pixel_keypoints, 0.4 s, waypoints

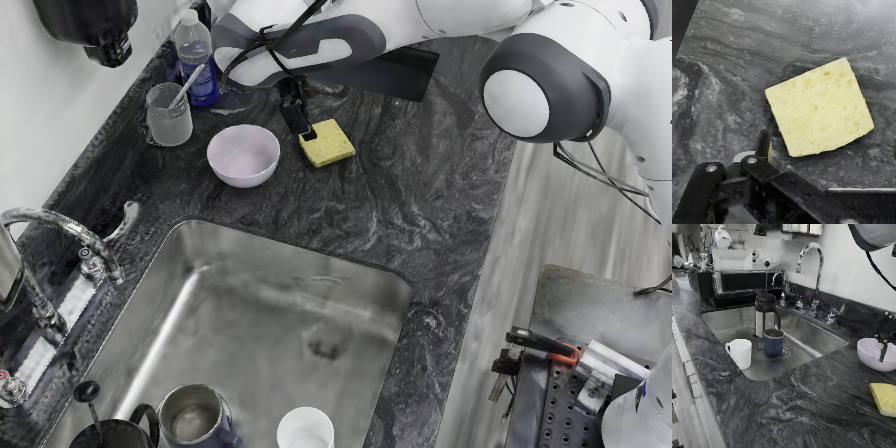R -41 -172 1228, 34 53 78, 7 81 -58, 88. Camera 942, 0 -61 -79

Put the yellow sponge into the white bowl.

R461239526501307508454361519
